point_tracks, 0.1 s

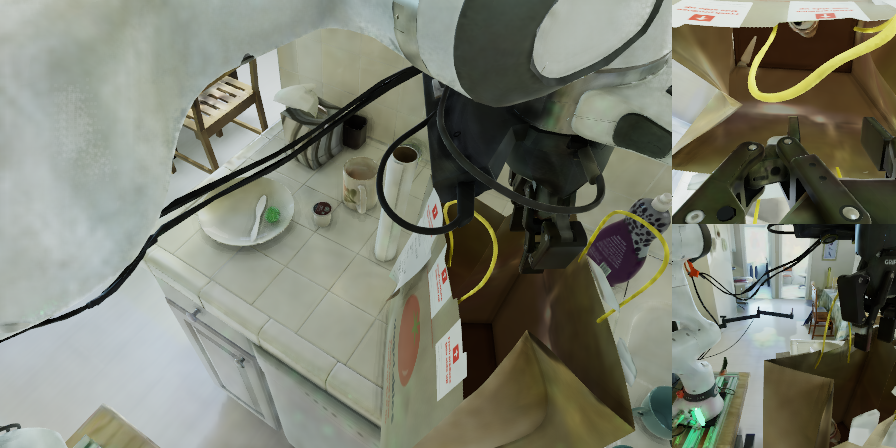R 191 20 431, 15 65 75, 7 -76 65, 49. Camera 756, 1 -64 -76
0: (554.4, 151.2, 0.341)
1: (534.9, 272.8, 0.409)
2: (520.0, 217.9, 0.453)

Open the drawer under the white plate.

0: (515.8, 137.0, 0.349)
1: (503.1, 258.0, 0.417)
2: (484.1, 205.5, 0.462)
